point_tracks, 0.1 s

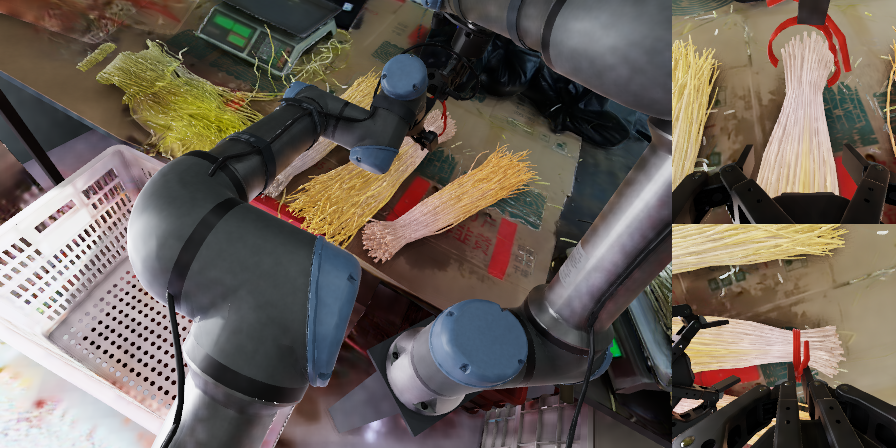R 260 -312 880, -21 58 79, 67 -51 54, 9. L 179 -214 896, 22 9 97, 78 59 -23, 87. Camera 690, 17 -54 -83
0: (468.0, 47.5, 0.785)
1: (440.3, 97.0, 0.872)
2: (446.5, 93.2, 0.888)
10: (407.1, 119.2, 0.780)
11: (426.6, 148.9, 0.884)
12: (390.8, 125.8, 0.909)

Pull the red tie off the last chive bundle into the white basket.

0: (468.0, 47.5, 0.785)
1: (441.3, 96.3, 0.875)
2: (445.5, 93.7, 0.885)
10: (395.2, 110.5, 0.771)
11: (416.1, 141.1, 0.876)
12: (379.8, 118.3, 0.900)
